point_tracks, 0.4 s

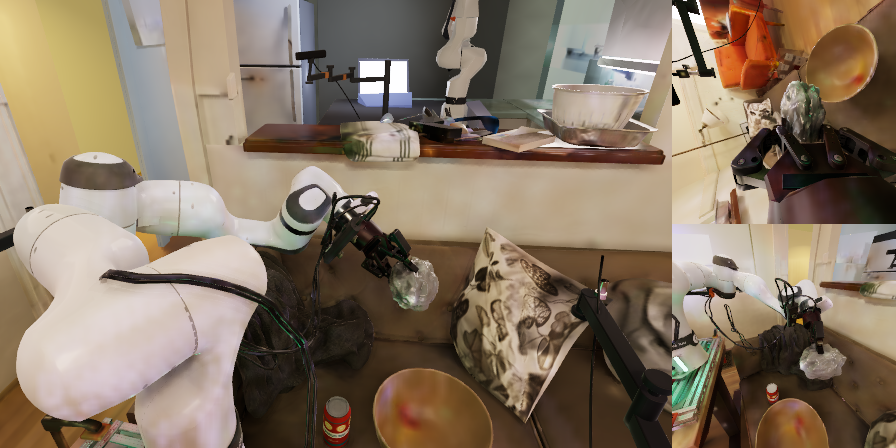R 165 119 904, 71 69 -11, -47 60 65, 51. Camera 1072, 0 -90 -44
0: (369.6, 239.3, 0.918)
1: (416.0, 267.1, 0.881)
2: (398.1, 282.6, 0.927)

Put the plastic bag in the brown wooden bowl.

0: (398.8, 292.6, 0.896)
1: (430.6, 338.6, 0.858)
2: (422.1, 341.4, 0.883)
